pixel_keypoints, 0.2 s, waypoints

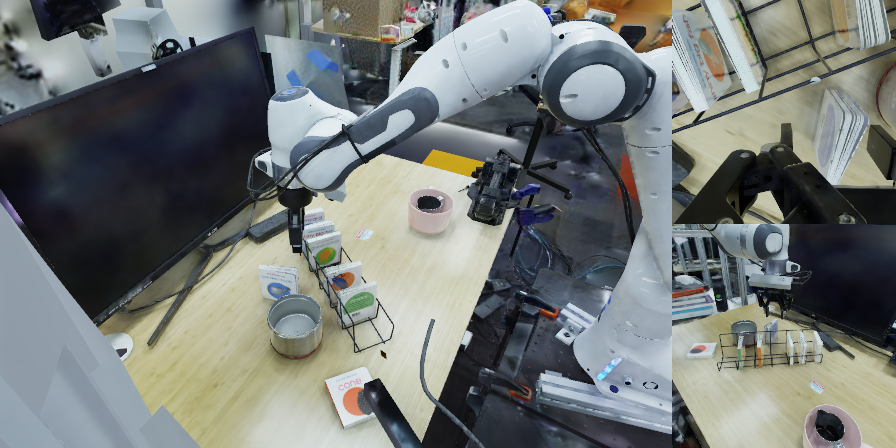R -86 37 965, -1 78 62, 4 62 -78, 55. Camera 798, 0 -78 -63

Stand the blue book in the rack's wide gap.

R444471495452520495447551501
